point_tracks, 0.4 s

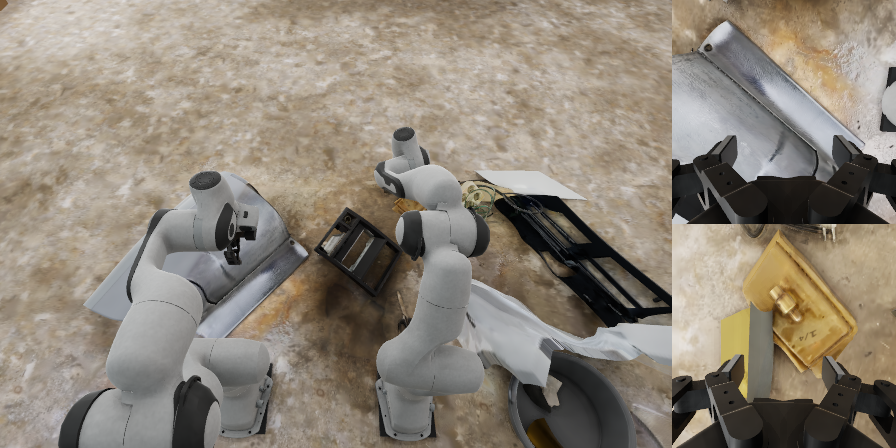R 291 -170 1431, 21 38 90, -2 92 -39, 70. L -289 75 1051, 0 53 85, 1 85 -53, 85. Camera 1246, 2 -54 -84
0: (405.8, 167.3, 1.323)
1: (406.0, 173.3, 1.448)
2: (407.3, 192.4, 1.414)
10: (229.8, 228.2, 0.949)
11: (237.7, 264.7, 1.023)
12: (242.6, 233.9, 1.078)

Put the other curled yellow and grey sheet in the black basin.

0: (403.7, 166.1, 1.334)
1: (403.5, 171.0, 1.460)
2: (404.6, 190.3, 1.429)
